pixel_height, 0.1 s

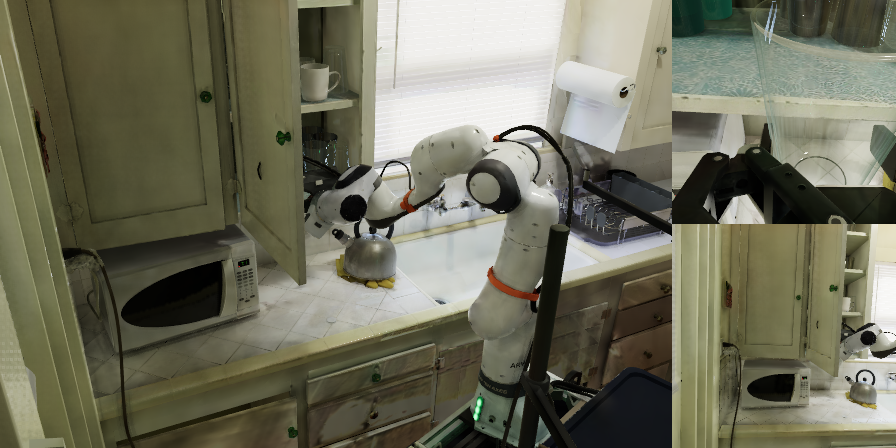R -104 747 1680, -43 34 83, 89 0 46, 74. Camera 1142, 0 43 90, 100 0 0

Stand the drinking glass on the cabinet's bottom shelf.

R292187443500491500459
